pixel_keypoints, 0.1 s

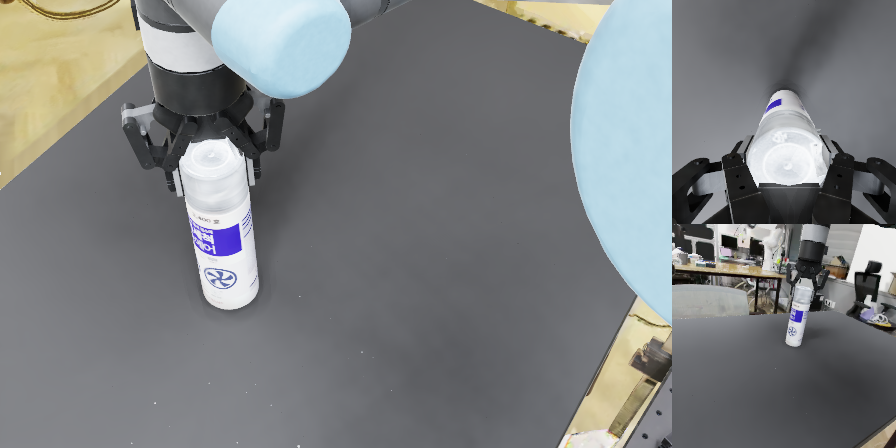R -112 -46 818, 0 62 78, 98 -15 12, 55. Camera 800, 0 -62 -78

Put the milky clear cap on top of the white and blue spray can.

R363278500322438498435412502
